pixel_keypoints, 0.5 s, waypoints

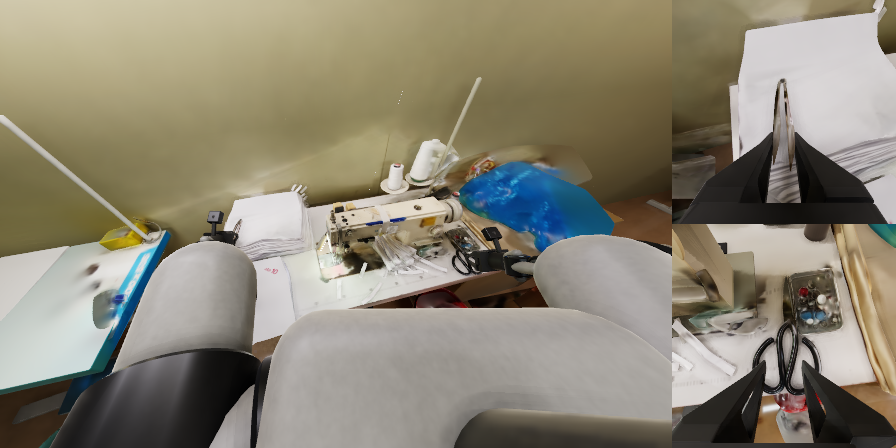R 512 127 699, -7 8 99, 99 -9 8, 43. L -409 49 748, 5 -16 99, 100 1 -5, 25. Base. Camera 669, -2 -68 -74

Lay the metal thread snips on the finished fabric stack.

R667556501628552501646549501 L379530523401518521397518519 B500500500
